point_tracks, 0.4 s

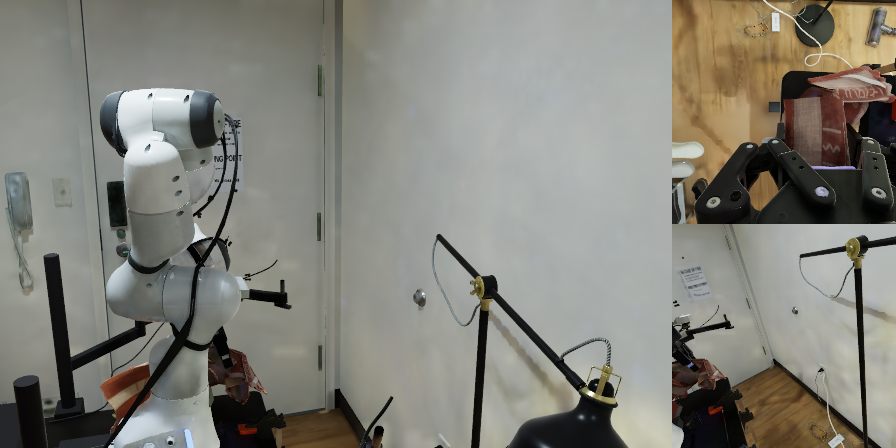R -266 330 1608, 28 93 23, 27 15 -95, 61. Camera 850, 0 -96 -26
0: (210.9, 315.0, 1.581)
1: (224.9, 353.8, 1.647)
2: (228.6, 365.4, 1.570)

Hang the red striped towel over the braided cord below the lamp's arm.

0: (211.4, 315.6, 1.582)
1: (225.1, 354.0, 1.651)
2: (229.2, 366.3, 1.568)
